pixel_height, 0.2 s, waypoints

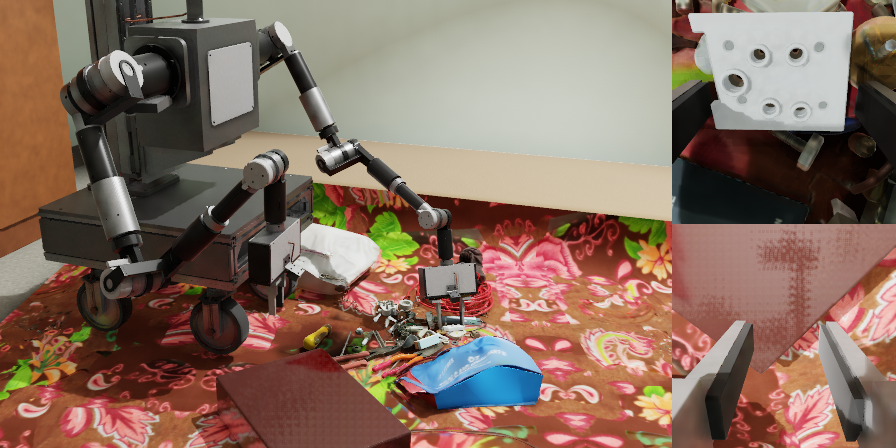R -119 650 1314, -2 100 2, -33 1 -94, 27. L 317 949 1800, 8 93 -35, -98 0 -22, 55. Camera 967, 0 34 94, 100 0 0

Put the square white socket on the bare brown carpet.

R276305317500500500499 L451324018500500500488
